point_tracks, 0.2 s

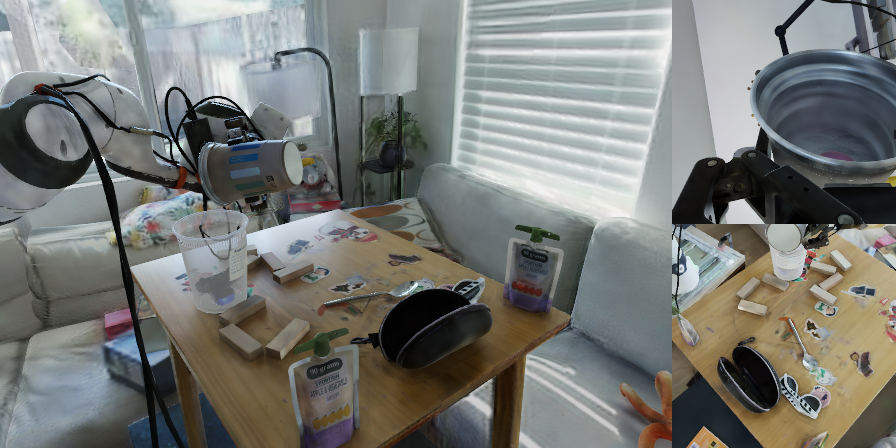R -134 -75 646, 10 31 -95, 23 92 32, 83. Camera 398, -3 -92 -38
0: (250.3, 158.1, 0.760)
1: (232.6, 136.9, 0.629)
2: (253.5, 205.2, 0.662)

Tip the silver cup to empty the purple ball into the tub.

0: (247.7, 163.5, 0.760)
1: (223.9, 138.4, 0.631)
2: (252.8, 205.4, 0.657)
